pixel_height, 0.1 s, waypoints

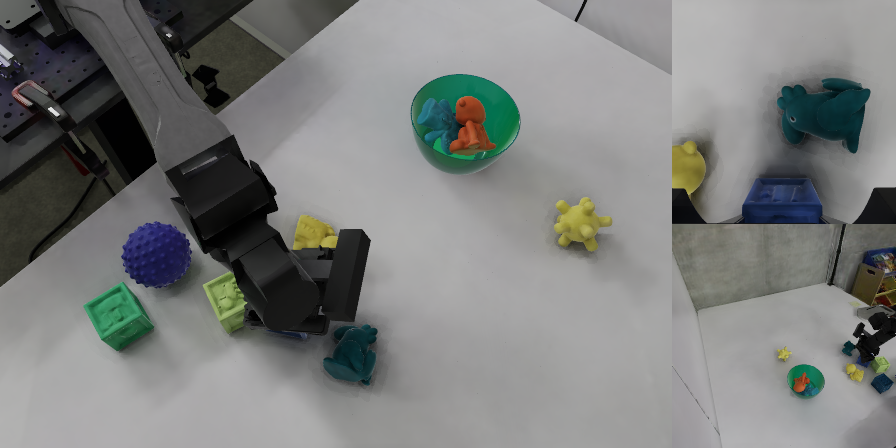R -62 671 230, 40 91 -7, -21 1 -98, 45. Camera 701, 0 89 46, 100 0 0

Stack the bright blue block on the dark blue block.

R290303064502500500497
